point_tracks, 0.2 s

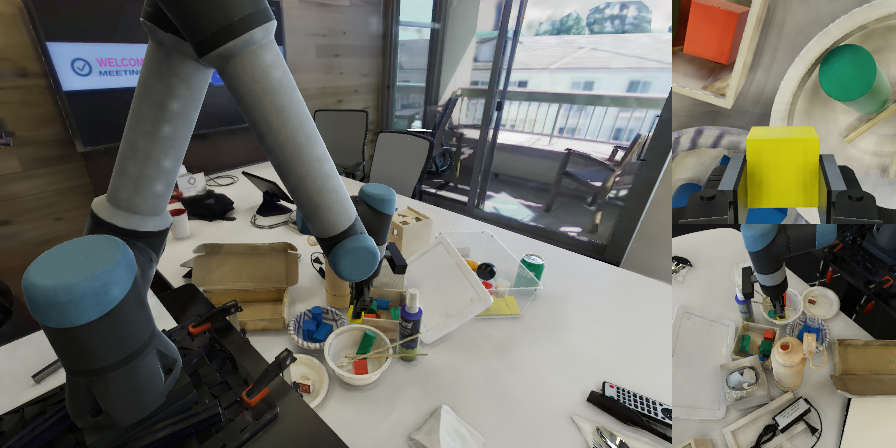R 47 197 777, -13 88 46, 15 47 -87, 27. Camera 645, -2 -90 -44
0: (364.1, 265.6, 0.721)
1: (353.7, 300.4, 0.797)
2: (357.8, 314.2, 0.756)

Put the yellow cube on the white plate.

0: (330.8, 276.8, 0.687)
1: (328.0, 314.8, 0.757)
2: (331.0, 326.2, 0.725)
